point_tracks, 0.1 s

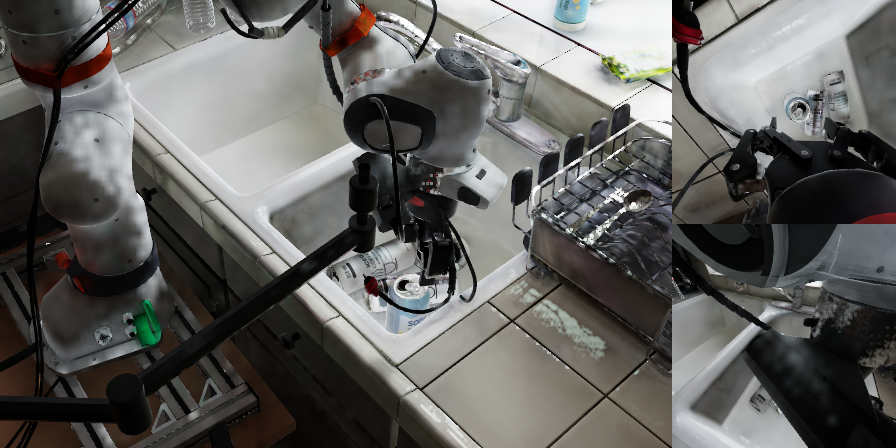R 122 58 1152, -8 73 68, -21 -68 71, 85. Camera 832, 0 -72 -70
0: (430.9, 202.3, 1.071)
1: (427.7, 288.3, 1.115)
2: (408.0, 238.4, 1.189)

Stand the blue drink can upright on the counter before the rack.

0: (419.5, 227.6, 1.115)
1: (419.7, 308.9, 1.161)
2: (402.3, 258.5, 1.236)
